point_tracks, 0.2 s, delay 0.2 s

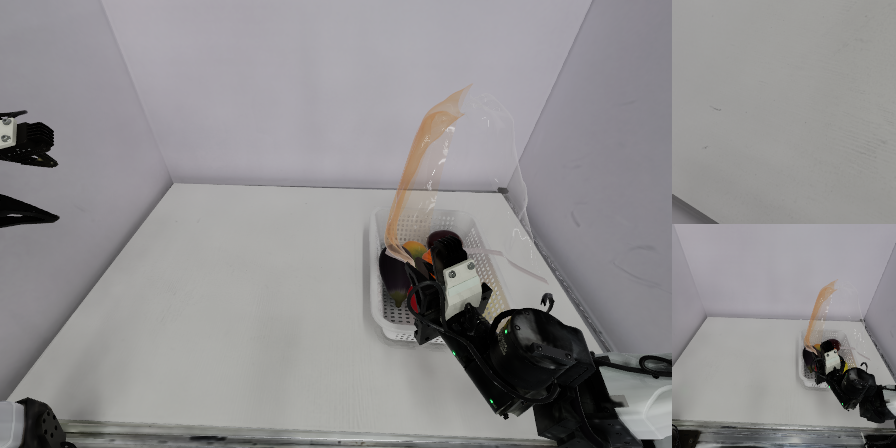R 119 65 456, -38 -62 69, -92 36 -18, 16. L -422 -53 450, 40 20 89, 33 88 -34, 94. Camera 591, 1 -76 -66
0: (471.7, 339.7, 0.373)
1: (427.1, 263.6, 0.459)
2: (405.7, 273.0, 0.452)
10: (-87.9, 155.1, 0.343)
11: (46.7, 222.3, 0.430)
12: (45.8, 156.4, 0.470)

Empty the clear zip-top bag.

0: (437.0, 318.0, 0.356)
1: (383.8, 253.3, 0.444)
2: (373.1, 262.1, 0.443)
10: (-87.9, 155.1, 0.343)
11: (46.8, 222.4, 0.430)
12: (45.9, 156.2, 0.470)
